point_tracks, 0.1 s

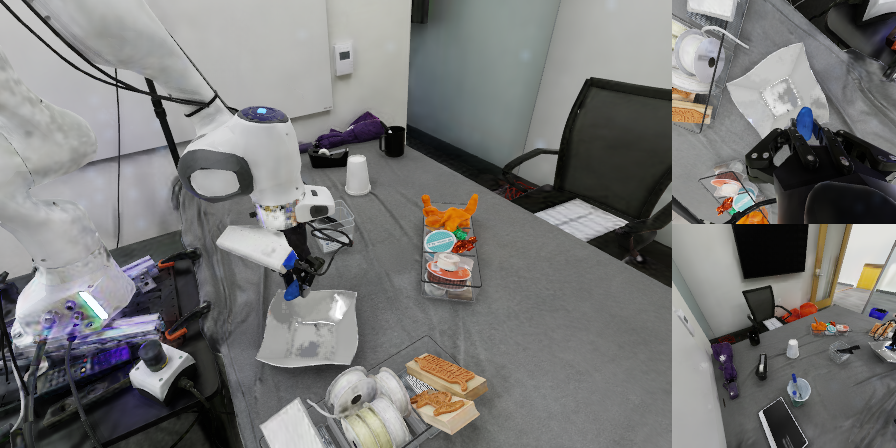R -77 123 700, 8 82 57, -84 -25 49, 30. Camera 608, -7 -82 -57
0: (287.0, 238.2, 0.632)
1: (306.9, 291.3, 0.688)
2: (287.1, 282.7, 0.712)

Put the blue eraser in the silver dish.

0: (301.5, 264.6, 0.607)
1: (313.2, 314.4, 0.671)
2: (304.8, 310.2, 0.681)
